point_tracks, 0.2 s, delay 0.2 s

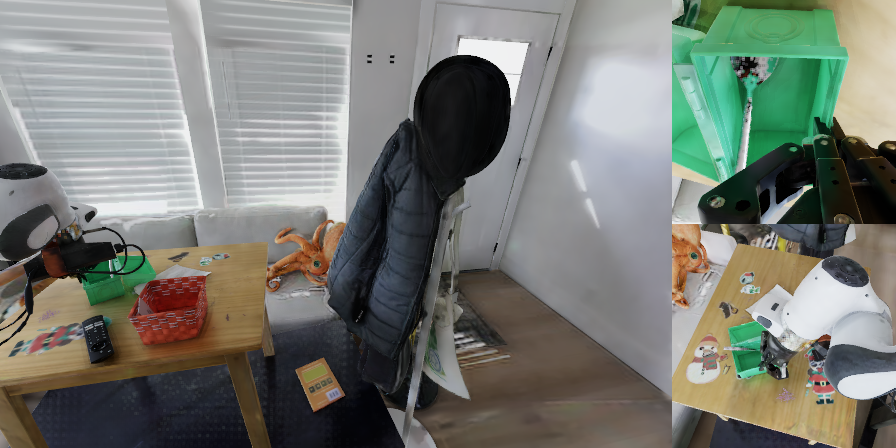R -675 142 718, -29 70 65, -71 29 -64, 3. Camera 478, 1 -92 -39
0: (65.8, 248.4, 0.640)
1: (87.8, 275.6, 0.725)
2: (76.2, 279.3, 0.710)

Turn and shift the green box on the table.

0: (65.8, 248.0, 0.637)
1: (87.2, 275.6, 0.721)
2: (77.0, 278.9, 0.708)
